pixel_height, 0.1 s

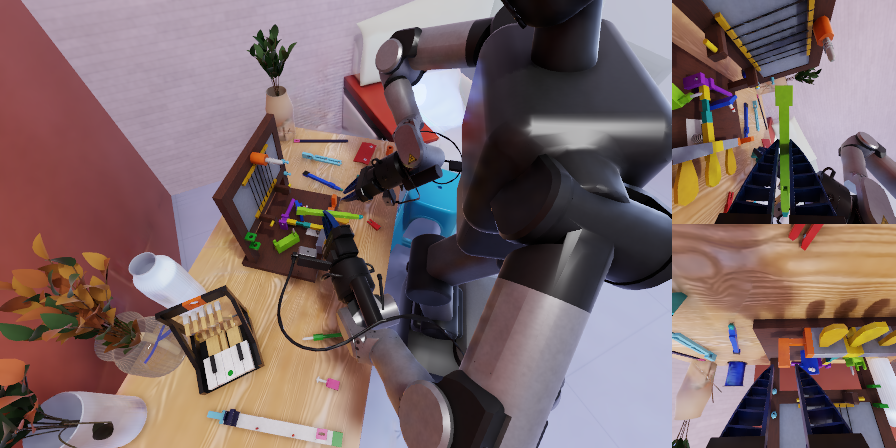R 22 694 588, -65 74 17, -25 0 -97, 26. L -30 592 428, -33 -1 94, 25 -97 8, 12. Camera 796, -1 83 56, 100 1 0

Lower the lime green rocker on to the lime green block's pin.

R345195102500500500499 L321214233524481507488
